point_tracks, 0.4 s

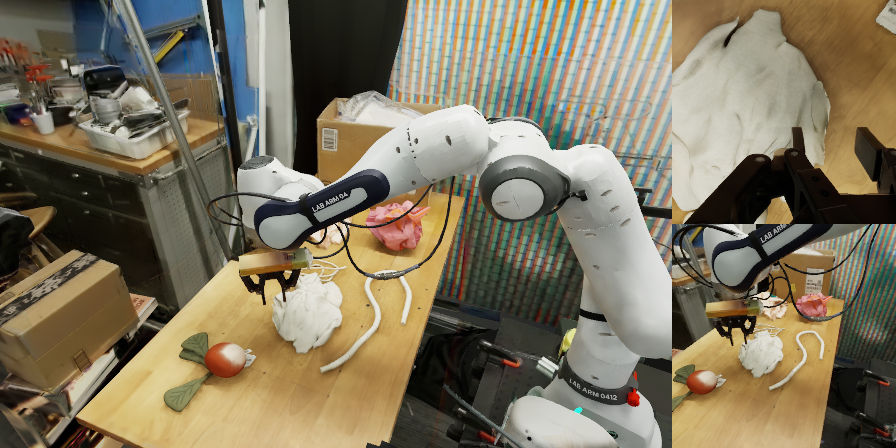R -146 172 1018, 0 85 53, -99 9 -14, 38. Camera 784, 0 -84 -54
0: (269.6, 256.1, 0.954)
1: (286.2, 295.9, 1.022)
2: (261.4, 298.8, 1.013)

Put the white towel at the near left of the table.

0: (269.8, 260.5, 0.962)
1: (286.3, 299.6, 1.031)
2: (261.8, 302.5, 1.022)
